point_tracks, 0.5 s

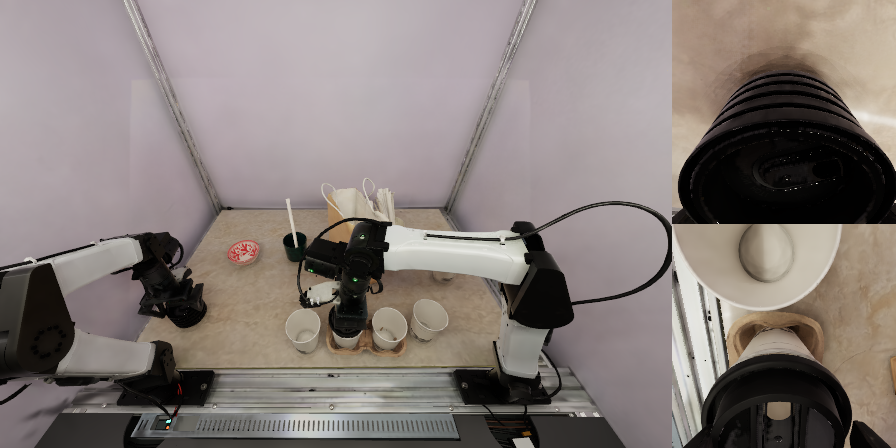R 24 217 537, -10 74 67, 0 -67 74, 76. L -441 246 631, 1 80 59, 98 -14 17, 94. Camera 663, 0 -77 -64
0: (353.6, 286.0, 0.457)
1: (346.7, 333.5, 0.502)
2: (345.4, 294.8, 0.573)
10: (161.7, 282.8, 0.559)
11: (203.2, 305.9, 0.640)
12: (159.7, 314.0, 0.621)

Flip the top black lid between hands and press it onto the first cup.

0: (353.2, 286.7, 0.459)
1: (346.6, 331.5, 0.508)
2: (345.5, 297.4, 0.571)
10: (161.6, 277.6, 0.563)
11: (203.7, 299.1, 0.649)
12: (160.5, 307.0, 0.630)
